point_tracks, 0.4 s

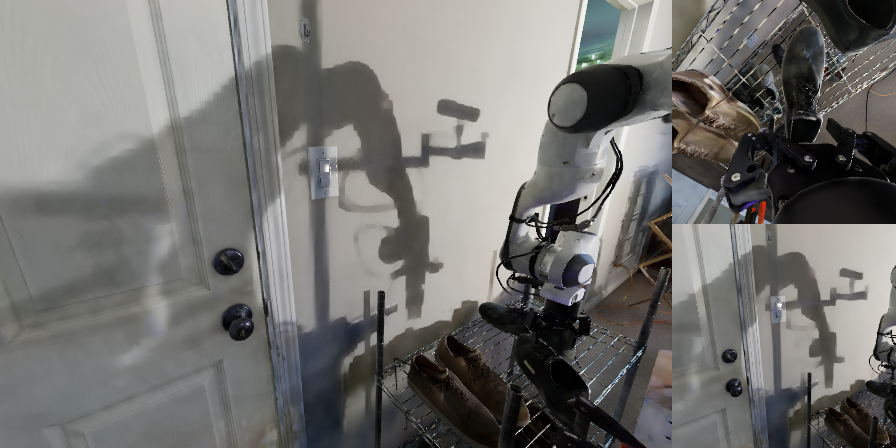R 628 350 758, 0 97 26, 98 4 -18, 87. Camera 476, -4 -96 -27
0: (561.1, 308.1, 0.728)
1: (531.5, 342.2, 0.768)
2: (573.3, 346.9, 0.749)

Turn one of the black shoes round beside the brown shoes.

0: (564.8, 309.8, 0.732)
1: (535.8, 343.5, 0.775)
2: (578.5, 348.2, 0.752)
